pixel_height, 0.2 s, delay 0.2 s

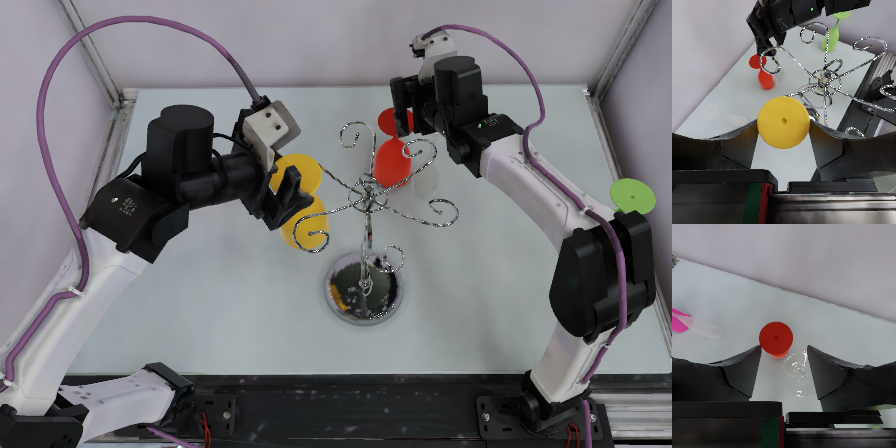R 122 709 663, -27 44 86, 95 0 30, 70. L -78 604 437, 75 40 53, 55 7 -83, 74. Camera 941, -2 86 51, 100 3 0

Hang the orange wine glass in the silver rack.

R416108232500500500501 L293178337500500500464
